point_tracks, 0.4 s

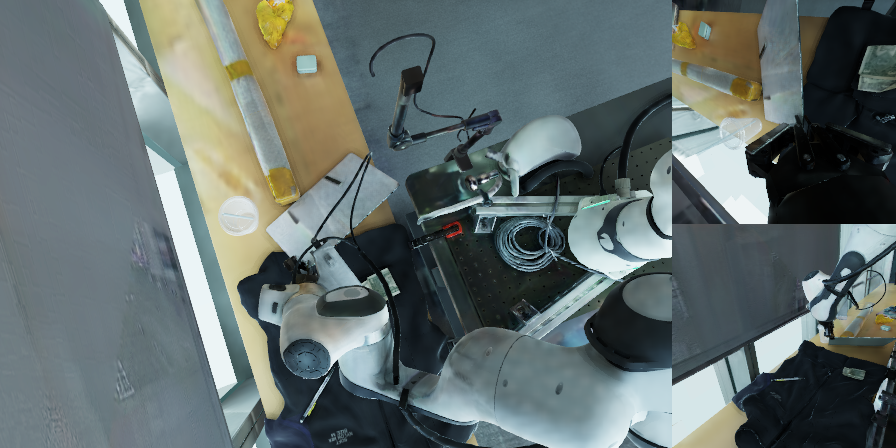R -62 98 943, -5 -29 96, 58 77 26, 10. Camera 1076, 0 -16 -99
0: (307.4, 291.7, 0.829)
1: (304.3, 262.9, 0.939)
2: (312.3, 272.8, 0.947)

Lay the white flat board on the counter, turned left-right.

0: (347.1, 274.0, 0.827)
1: (337.4, 254.0, 0.942)
2: (344.1, 259.5, 0.946)
